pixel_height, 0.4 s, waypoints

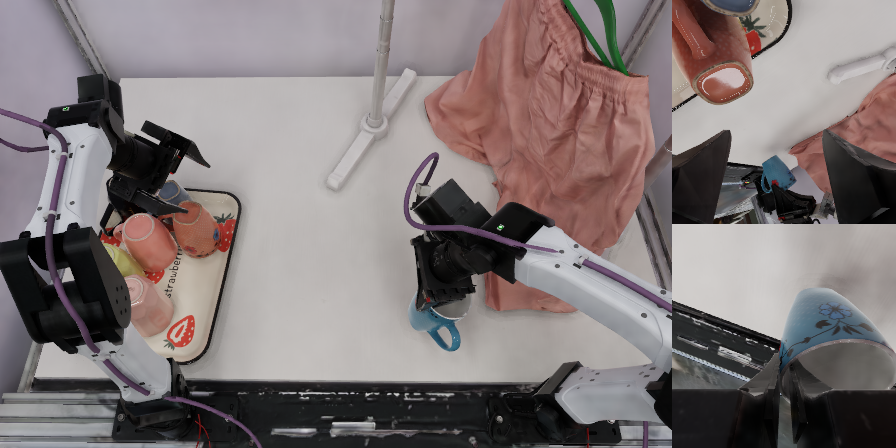R 114 817 327, -33 93 17, 94 30 19, 8. L -270 776 522, 28 91 30, 45 -40 80, 79. Camera 948, -2 87 50, 100 3 0

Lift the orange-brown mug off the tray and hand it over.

R430303124504498478492 L182203149469485519500
